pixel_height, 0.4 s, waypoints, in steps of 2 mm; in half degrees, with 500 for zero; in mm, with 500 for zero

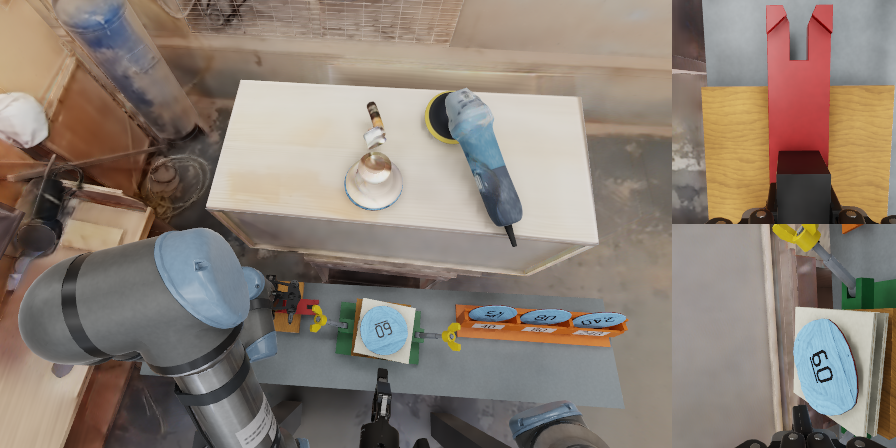R 74 847 -38, 13 50 85, -8 86 -50, 0. L -217 1043 145, 0 100 0, -7 0 -100, 32. Camera 1770, -3 94 35, 100 3 0

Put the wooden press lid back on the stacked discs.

R383375462500500500501 L274303368500499500468
